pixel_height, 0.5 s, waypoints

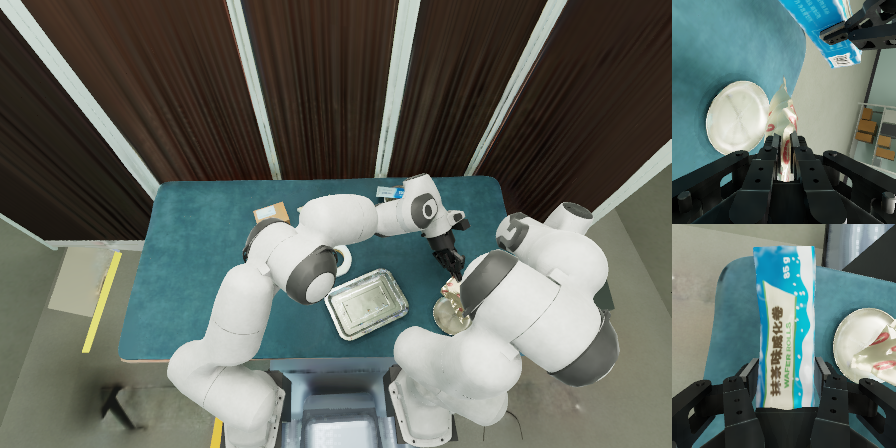R 534 1039 359, -9 96 -26, -98 -13 -17, 45. L 349 1018 396, 42 63 -65, 35 -78 -53, 7. Camera 1191, -1 87 49, 100 1 0

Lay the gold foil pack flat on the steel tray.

R472301129500500500460 L410278158501532500493
